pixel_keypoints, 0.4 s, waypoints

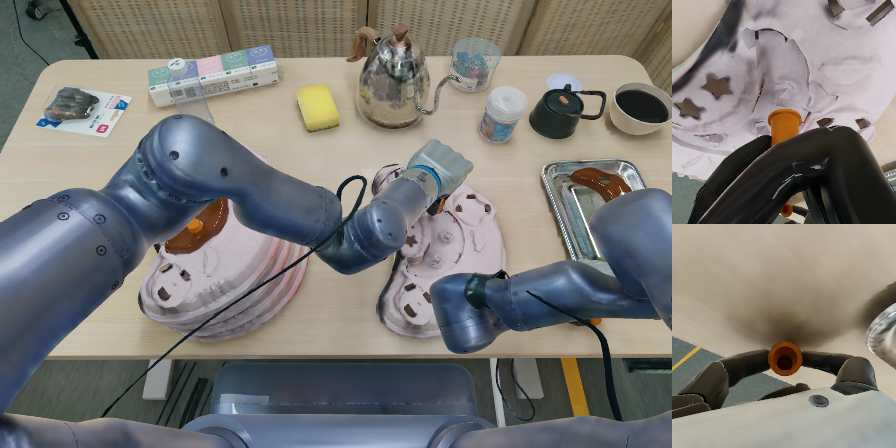R 402 147 709, 34 74 58, 71 -60 36, 17, tips 3 100 108, -10 117 139, -19 80 94, -33 81 77, -49 81 65. L 173 -34 751, 27 64 72, 62 -69 38, 17, tips 12 97 108, 35 114 136, 34 77 90, 45 78 69, 61 79 61. Camera 700, -1 -52 -86

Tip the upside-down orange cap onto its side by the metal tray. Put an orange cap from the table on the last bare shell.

R751560500749644505755631496t500500500i500500500 L593396511605469505598481514t500500500i500500500r500500500
